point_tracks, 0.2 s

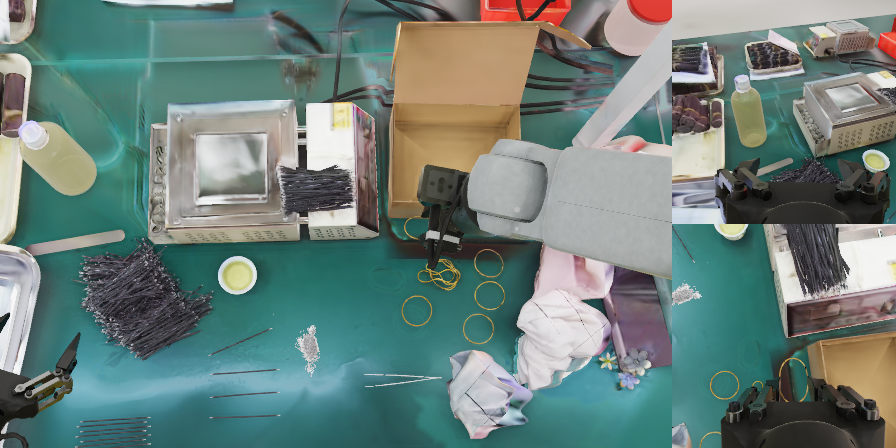R 120 4 1137, -20 14 97, 14 -97 18, 32. L -350 123 996, 22 -63 75, 96 26 -6, 89. Camera 1212, 0 -24 -97
0: (454.7, 213.3, 1.021)
1: (422.1, 246.0, 1.133)
2: (426.8, 208.5, 1.142)
10: (-10.5, 407.0, 0.907)
11: (85.8, 339.5, 0.993)
12: (-0.8, 314.9, 1.000)

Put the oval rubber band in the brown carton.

0: (474.6, 179.9, 1.011)
1: (440.0, 208.4, 1.125)
2: (444.1, 178.1, 1.131)
